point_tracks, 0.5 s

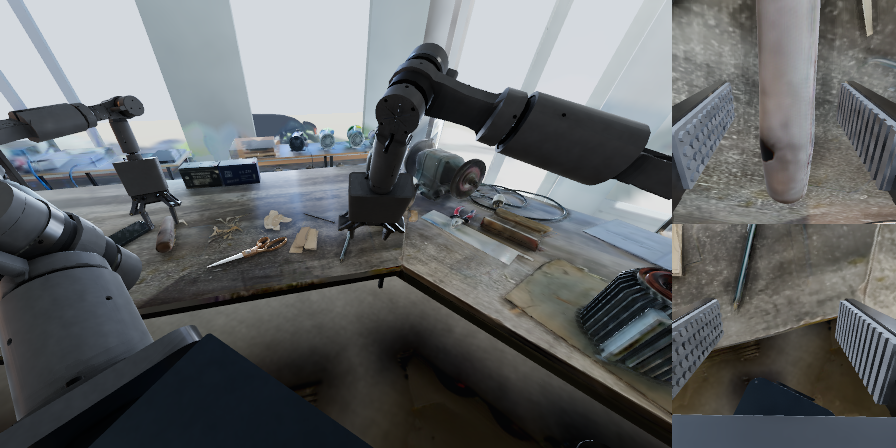R 74 23 523, 3 42 91, 100 4 -5, 65. L -544 -2 723, 10 91 41, 89 -26 38, 59. Base. Head 29 36. Camera 460, 0 -82 -58
0: (374.8, 208.8, 0.414)
1: (349.8, 233.1, 0.525)
2: (387.3, 234.6, 0.521)
10: (147.4, 186.4, 0.673)
11: (178.2, 220.2, 0.737)
12: (148.9, 226.8, 0.708)
base: (0.000, 0.000, 0.000)
head: (0.503, 0.620)

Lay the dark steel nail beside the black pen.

0: (374.9, 208.7, 0.414)
1: (349.6, 233.1, 0.525)
2: (387.3, 234.7, 0.521)
10: (144.0, 178.2, 0.664)
11: (175.7, 213.1, 0.728)
12: (145.6, 219.5, 0.698)
head: (0.501, 0.618)
